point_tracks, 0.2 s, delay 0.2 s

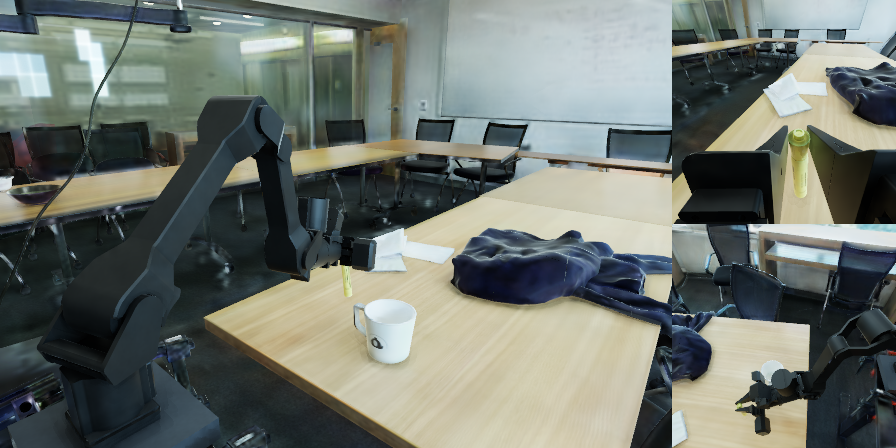R 16 53 915, 38 -1 92, 92 10 -38, 15. Camera 472, 0 -95 -30
0: (320.2, 252.0, 0.804)
1: (335.8, 247.2, 0.921)
2: (350.7, 249.2, 0.908)

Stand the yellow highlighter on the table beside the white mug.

0: (319.0, 266.0, 0.812)
1: (335.4, 259.2, 0.928)
2: (348.2, 261.2, 0.917)
